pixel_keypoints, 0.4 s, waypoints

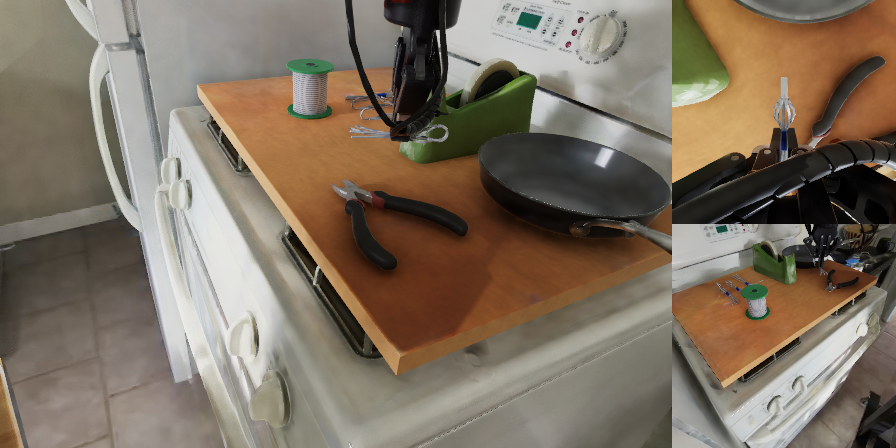R 74 -109 520, -8 81 58, -3 58 -82, 8. Camera 336, 5 -83 -56

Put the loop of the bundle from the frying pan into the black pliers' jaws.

R504190554503348534495356552
